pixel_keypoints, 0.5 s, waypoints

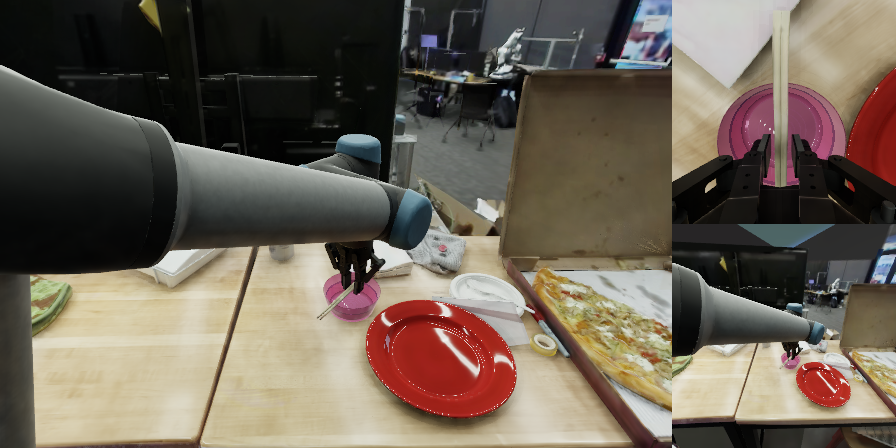R 34 123 737, -2 88 48, 81 29 -51, 20. Camera 525, 2 -88 -48

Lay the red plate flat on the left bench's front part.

R520492477511564477524573480
